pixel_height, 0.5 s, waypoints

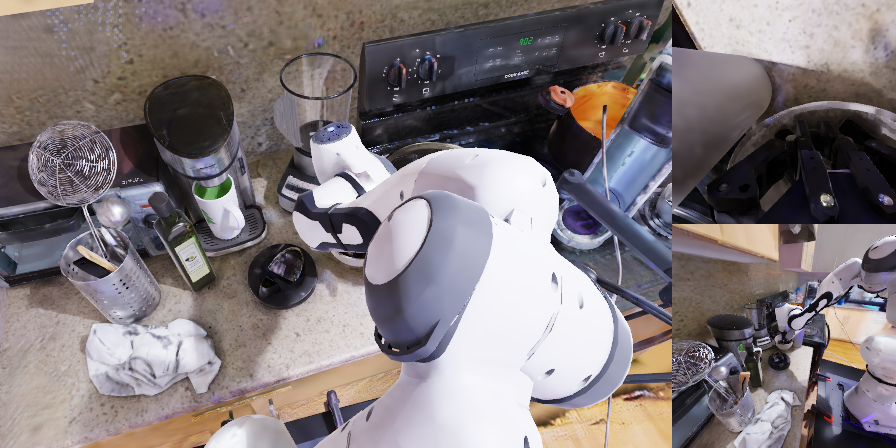R 55 807 511, 19 98 -7, -96 20 19, 19. Camera 832, 0 80 60, 100 0 0

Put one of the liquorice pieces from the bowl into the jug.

R362256024500500501498
